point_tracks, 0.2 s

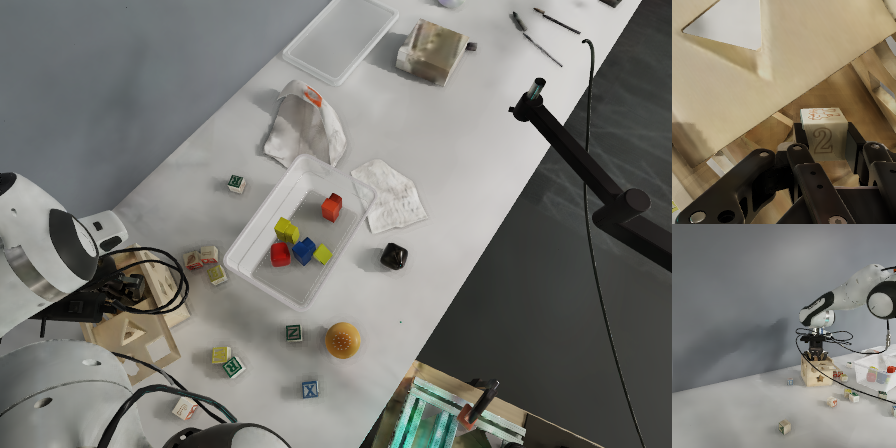R -410 149 765, 7 56 82, -100 -1 10, 31. Camera 845, 0 -38 -93
0: (93.4, 271.5, 0.666)
1: (141.3, 299.6, 0.763)
2: (117.2, 298.8, 0.768)

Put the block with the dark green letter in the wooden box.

0: (92.7, 272.1, 0.663)
1: (133.5, 300.2, 0.761)
2: (123.7, 299.8, 0.763)
